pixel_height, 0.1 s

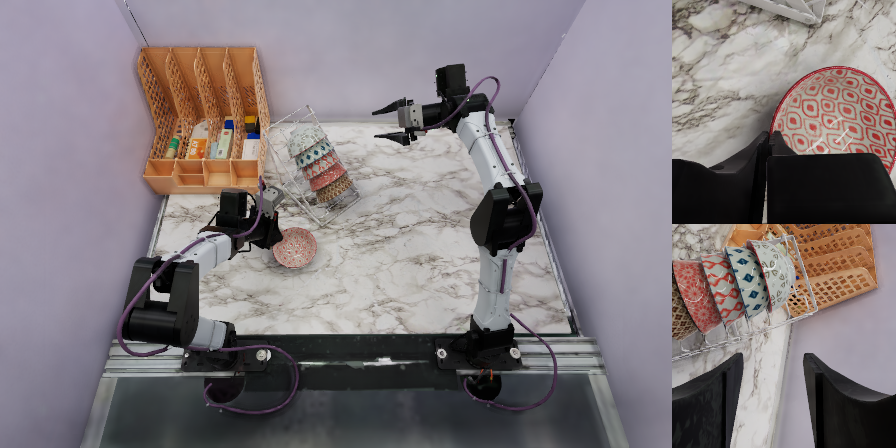R 104 676 660, -97 23 2, -16 -73 66, 50. L -151 904 472, 55 66 51, 80 -24 -56, 5. Camera 961, 0 87 49, 100 0 0

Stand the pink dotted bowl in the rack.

R378124285500500500501 L279226099504502501495
